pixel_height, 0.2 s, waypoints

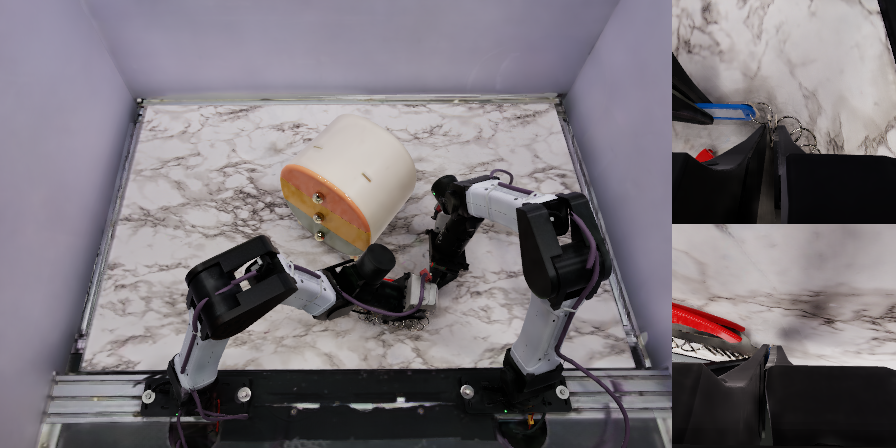R 202 945 384, -26 93 -25, 96 23 -15, 3. L 176 941 325, 90 42 -10, -13 5 -99, 10. Camera 965, 0 87 49, 100 0 0

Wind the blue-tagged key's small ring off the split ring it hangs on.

R431286020500500501497 L423313028510497545499
